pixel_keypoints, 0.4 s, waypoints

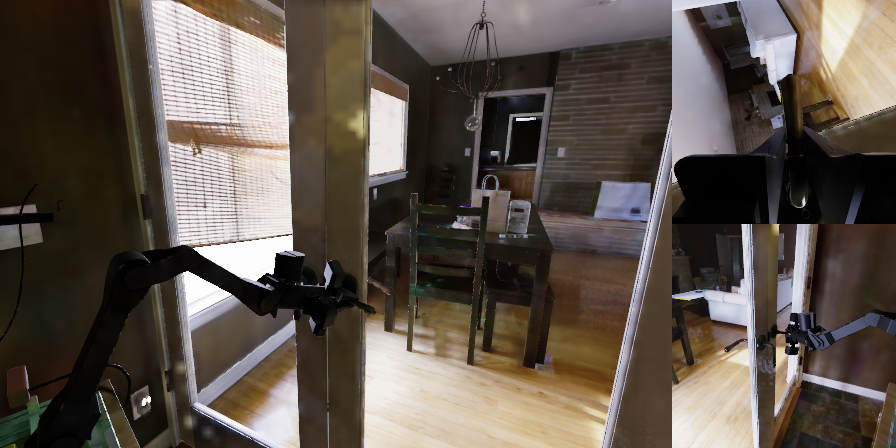R 43 189 816, 92 14 37, -27 89 36, 11. Camera 546, 0 -98 -22

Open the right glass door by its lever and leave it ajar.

R471620506517598499518610489
